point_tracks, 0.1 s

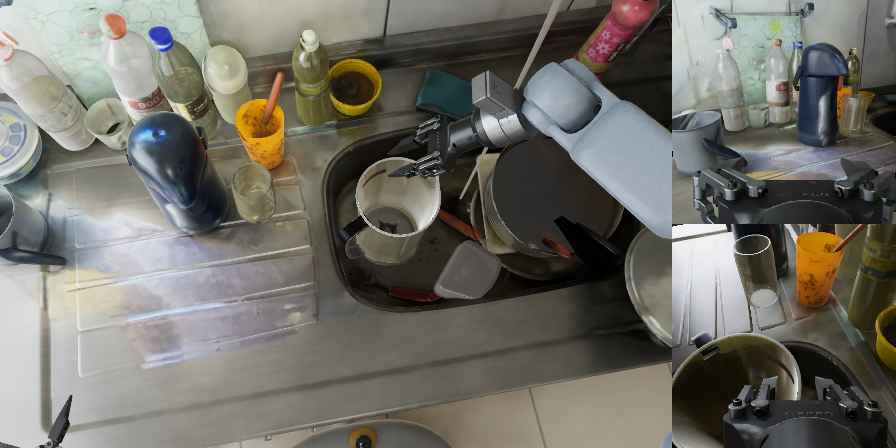R 98 -103 976, -71 24 67, 6 -92 40, 41. L -410 220 782, 22 -82 53, 97 24 -4, 103. Camera 1112, 0 -33 -95
0: (453.2, 140.0, 0.896)
1: (393.3, 179.5, 0.964)
2: (394.2, 148.2, 0.988)
10: (-12.6, 477.8, 0.718)
11: (78.4, 396.3, 0.780)
12: (-7.6, 374.1, 0.784)

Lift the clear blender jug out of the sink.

0: (453.2, 139.7, 0.896)
1: (393.4, 177.7, 0.965)
2: (394.2, 149.3, 0.987)
